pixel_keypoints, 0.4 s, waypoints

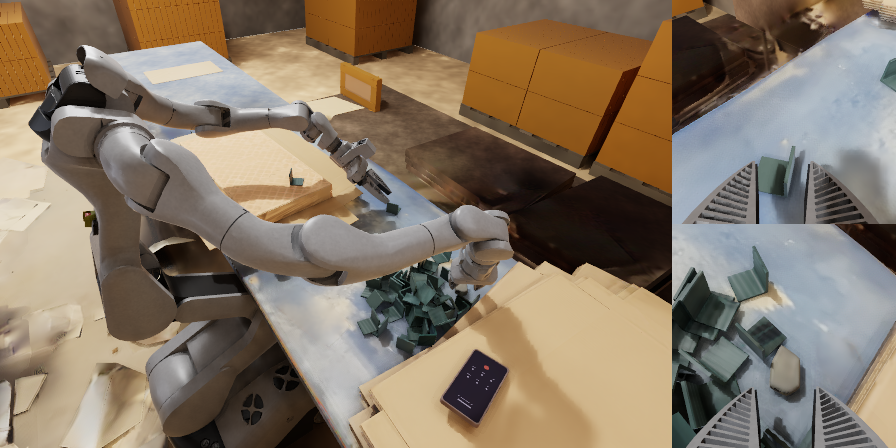R 343 164 1032, 14 43 89, 99 2 -17, 48. L 173 -99 1335, 71 63 31, -23 63 -75, 42. Camera 839, 0 -77 -63

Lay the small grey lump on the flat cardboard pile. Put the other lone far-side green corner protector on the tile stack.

R632568546611591539639593538 L532440510554482507557464513
